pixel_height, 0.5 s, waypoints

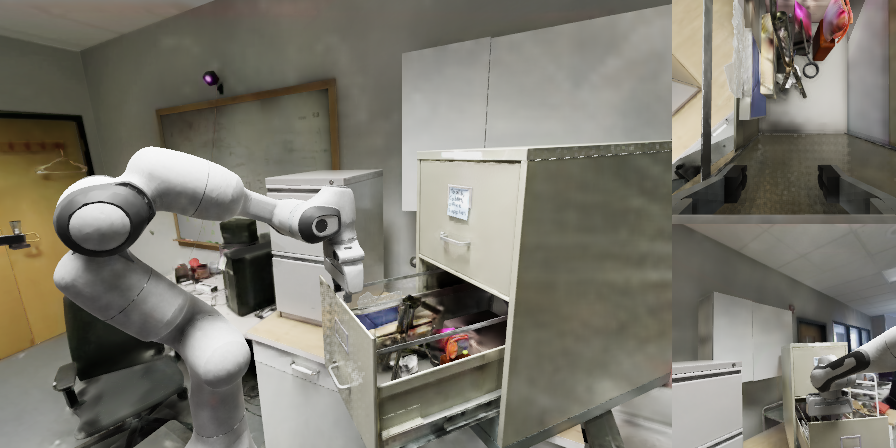R 0 370 776, 1 100 0, 34 0 -94, 60. Camera 783, -1 23 97, 100 5 0

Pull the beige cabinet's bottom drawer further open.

R337293413500500500500
